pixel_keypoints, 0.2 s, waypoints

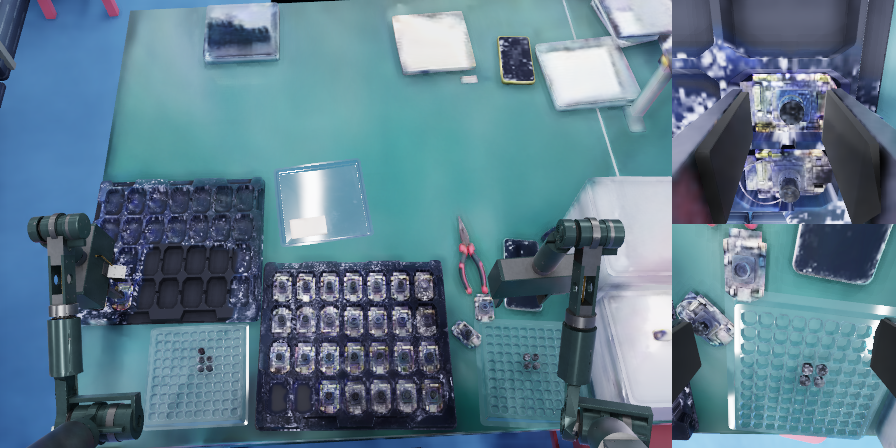R 366 149 1173, 1 48 88, 100 -7 2, 80. L -477 136 1273, 14 45 88, 3 89 -46, 31. Camera 1245, -2 -46 -89

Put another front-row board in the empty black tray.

R698575500 L271559500296606502299577500
